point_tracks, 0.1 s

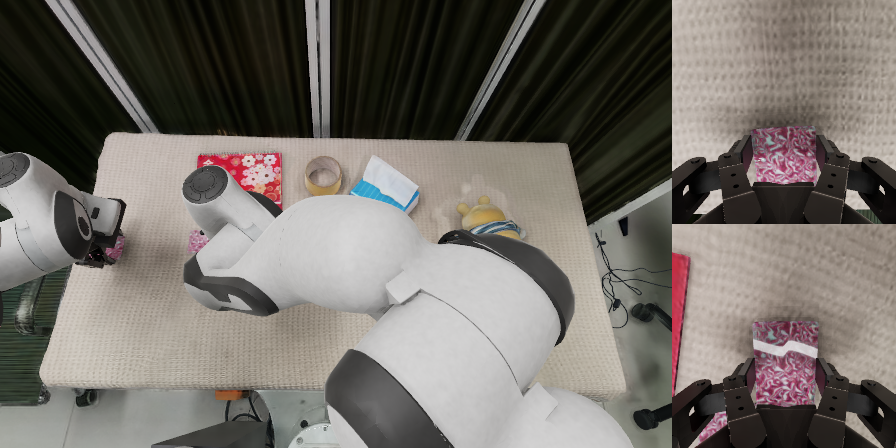R -198 68 886, -2 39 92, 29 88 -37, 53. L -491 49 876, -4 39 92, -6 92 -39, 55. Camera 878, 5 -39 -92
0: (235.2, 235.2, 0.775)
1: (243.6, 240.1, 0.899)
2: (250.2, 270.0, 0.872)
10: (82.5, 225.3, 0.766)
11: (107.4, 262.7, 0.862)
12: (116.7, 230.6, 0.891)

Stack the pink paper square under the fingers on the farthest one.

0: (235.4, 233.8, 0.773)
1: (244.2, 242.5, 0.894)
2: (249.2, 265.6, 0.873)
10: (82.6, 225.2, 0.766)
11: (108.7, 258.5, 0.865)
12: (115.7, 234.5, 0.887)
